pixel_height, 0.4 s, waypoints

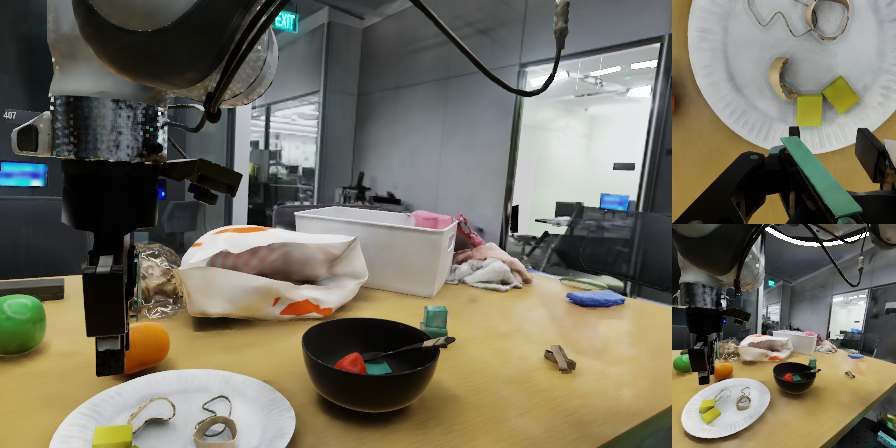R -190 176 368, 1 100 -1, 37 -1 -93, 42. Camera 279, 1 13 99, 100 -6 0

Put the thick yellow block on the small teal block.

R099383073500496500501
